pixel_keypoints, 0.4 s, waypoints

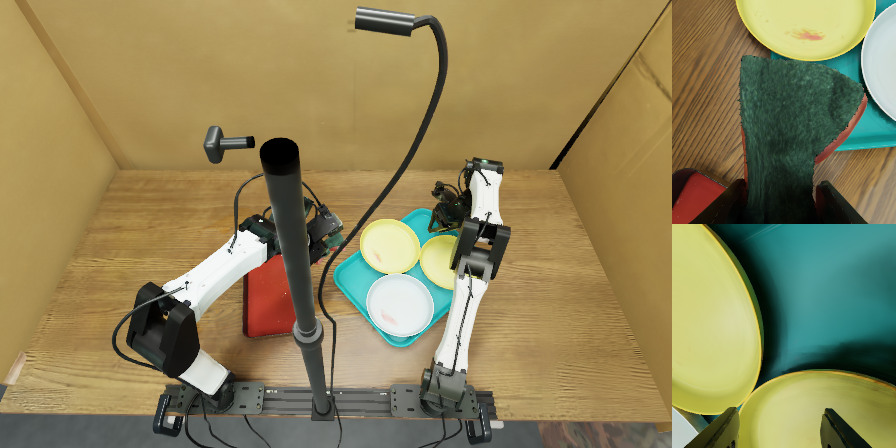R 294 16 1093, -42 55 72, 86 -1 51, 34. L -36 60 932, 47 19 86, 56 70 -46, 32. Camera 994, -2 -57 -82

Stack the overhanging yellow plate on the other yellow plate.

R613475523582510521593510518 L459525500488540508483532492
